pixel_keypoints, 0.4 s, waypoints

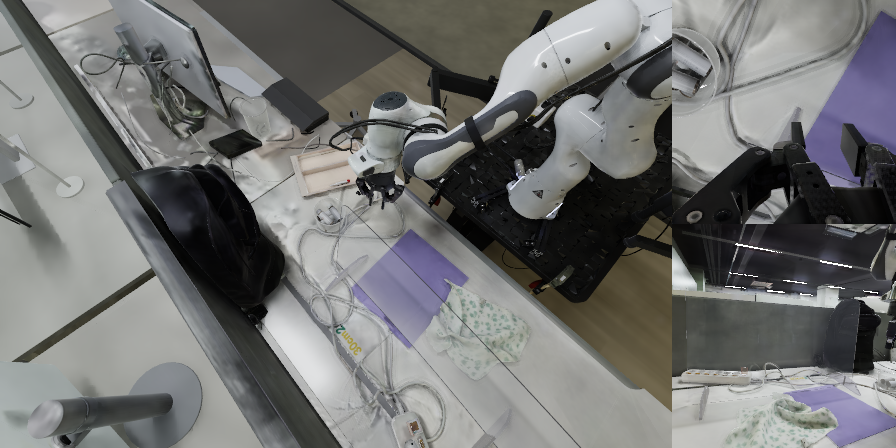R 125 -63 940, 3 58 81, 93 28 -24, 35. Camera 1032, 0 -45 -89

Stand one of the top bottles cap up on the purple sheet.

R502424589491465569508455600
